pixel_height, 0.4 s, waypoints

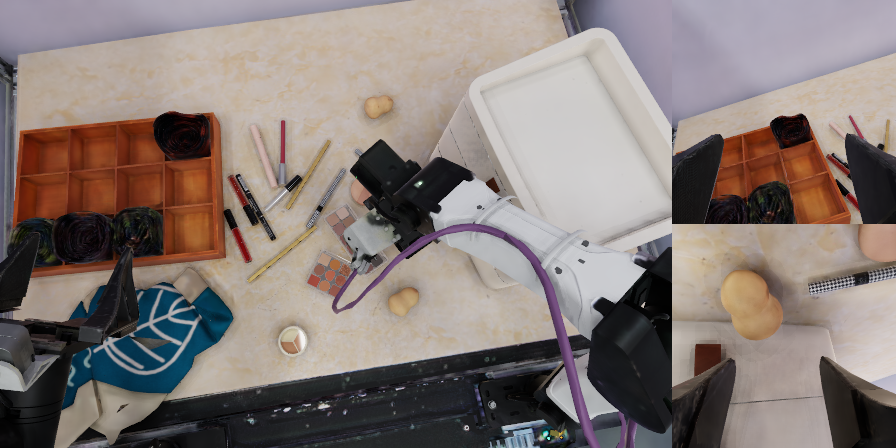R 151 695 210, 13 96 24, -59 -12 80, 62. L -272 446 76, 15 -13 98, 98 15 -13, 89. Camera 764, 0 97 23, 100 0 0

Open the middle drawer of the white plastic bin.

R426210029491499491499 L077253318
